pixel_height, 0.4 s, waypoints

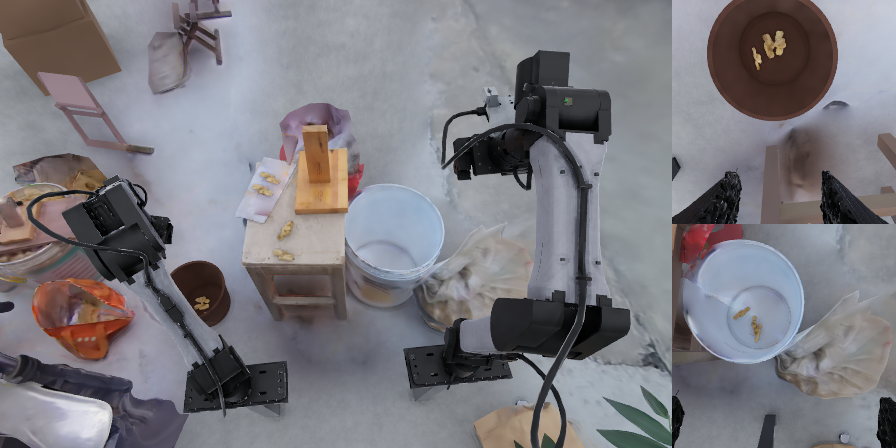R 253 522 444, -4 89 45, 100 -1 9, 94. L -478 867 465, -2 100 3, 13 -3 99, 43. Camera 834, -2 85 53, 100 2 0

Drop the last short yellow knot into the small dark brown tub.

R483165312 L204235081495509496501
